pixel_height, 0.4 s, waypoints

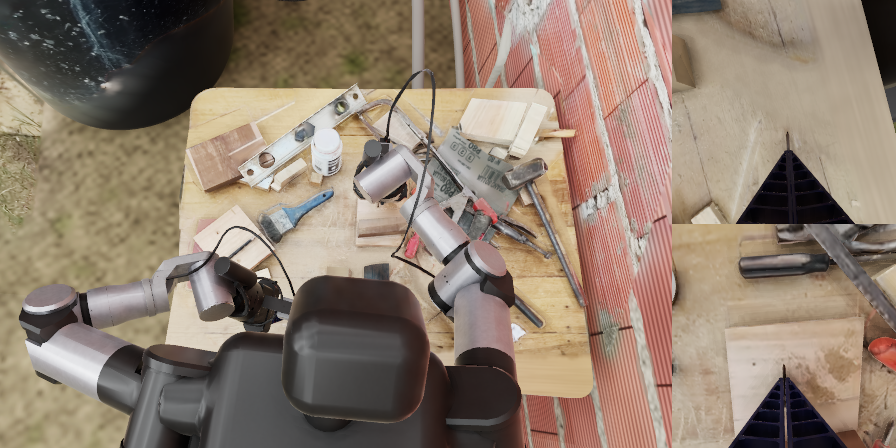R 120 1267 473, 2 97 26, 100 0 -8, 4. L -112 1258 173, 45 89 -11, -25 1 -97, 2. Camera 1302, 1 95 30, 100 -1 0

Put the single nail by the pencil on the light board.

R379196041500500500513 L282316049500495500498
